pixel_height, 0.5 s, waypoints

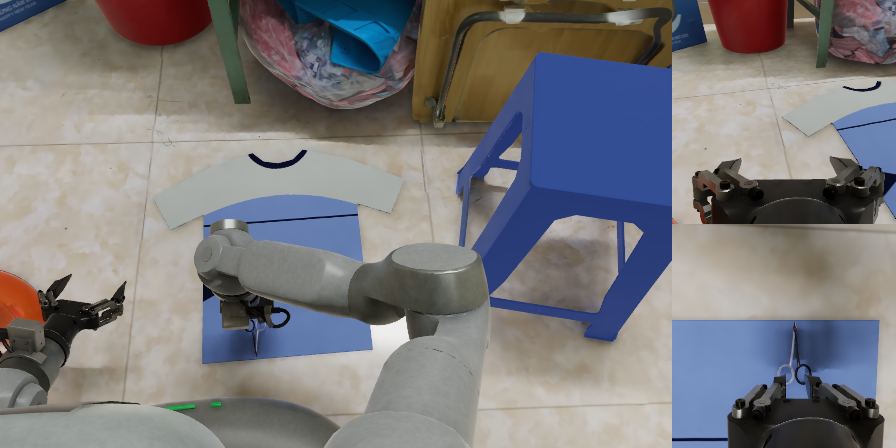R -154 1142 353, 0 100 0, -100 0 -9, 21. L -417 1029 395, 10 56 82, 99 2 -13, 97. Camera 1167, 0 90 44, 100 0 0

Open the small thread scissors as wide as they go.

R255325014500500500499
